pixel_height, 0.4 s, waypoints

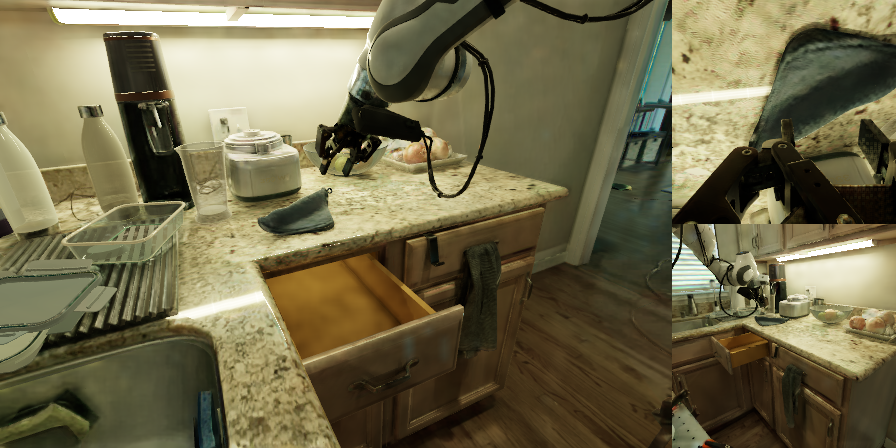R -9 179 698, -40 87 31, -86 -23 -45, 51. Camera 312, -1 40 92, 100 4 0

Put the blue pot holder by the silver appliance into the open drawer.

R330176117491507501499
